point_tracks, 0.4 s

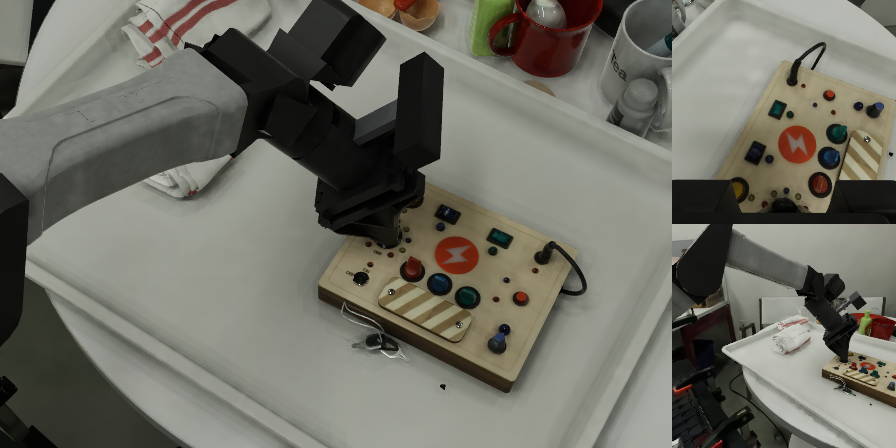R 45 1 889, 68 45 58, -9 84 -54, 19. Camera 817, 0 -52 -86
0: (292.8, 162.2, 0.820)
1: (386.9, 207.7, 0.900)
2: (384.1, 243.6, 0.878)

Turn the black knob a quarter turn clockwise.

0: (295.4, 158.8, 0.823)
1: (390.6, 214.0, 0.895)
2: (388.4, 232.3, 0.884)
